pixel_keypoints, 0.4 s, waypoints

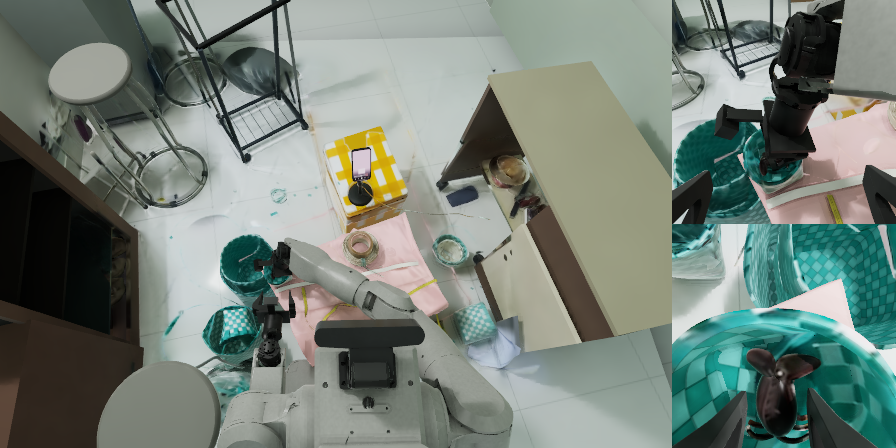R -229 187 1527, -29 45 84, -20 -89 41, 37. L -200 235 1286, -2 -70 71, 100 0 3, 89. Camera 1511, -1 -41 -91

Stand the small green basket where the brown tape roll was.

R447550485444580484441556488 L437652500456604500426605500
